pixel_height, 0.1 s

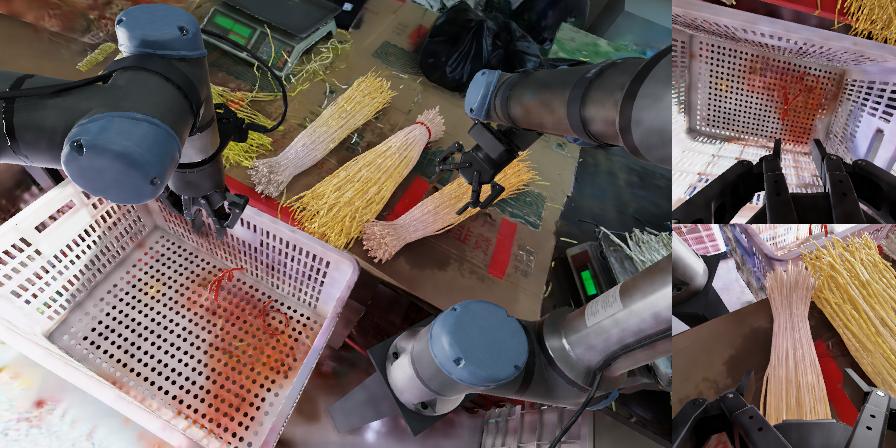R 336 589 477, -50 81 -32, -54 0 84, 87. L -118 522 312, 5 99 -9, 97 -7 -24, 34. Camera 690, 14 83 54, 99 -17 0

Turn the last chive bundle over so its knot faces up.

R443199101500500500501 L210229168500500500541
